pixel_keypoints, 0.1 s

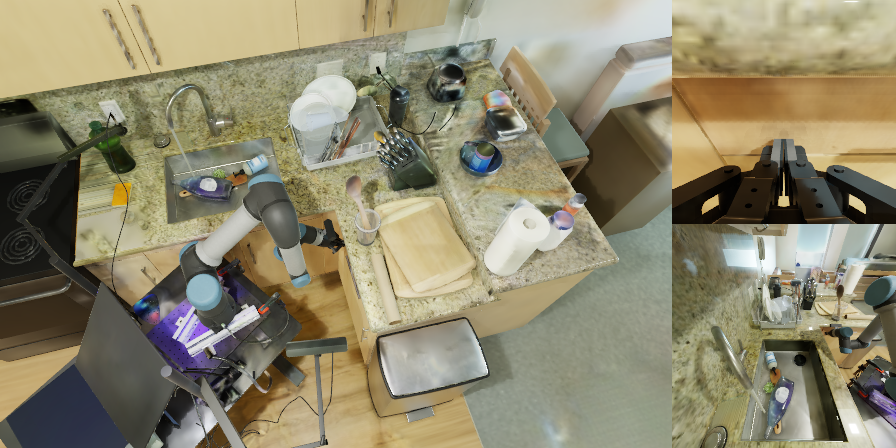R 30 87 1931, 70 20 69, 24 84 -49, 1. Camera 1592, 0 -51 -86

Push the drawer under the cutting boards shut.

R488522499506527497506530500
